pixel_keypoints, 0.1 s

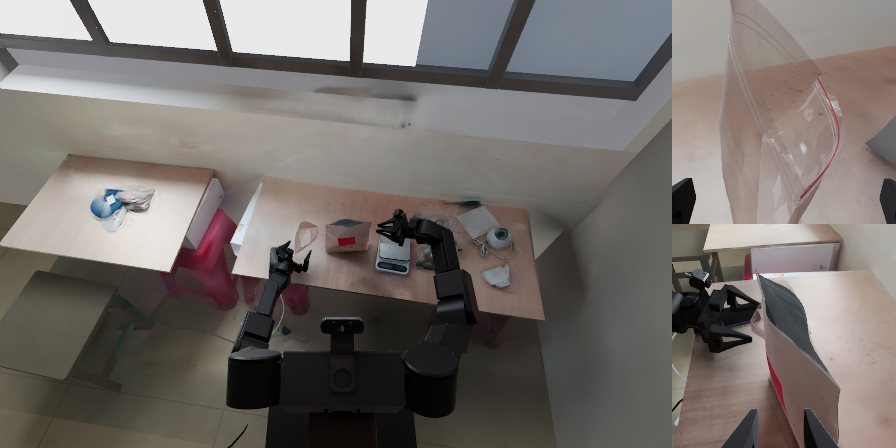R 160 17 1326, -89 -5 45, 31 -79 53, 22. L -151 98 1507, 41 -72 56, 90 40 -16, 94. Camera 1367, -1 -55 -84

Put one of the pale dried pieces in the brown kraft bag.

R576510500542516498545498502 L445576471473550471446530472
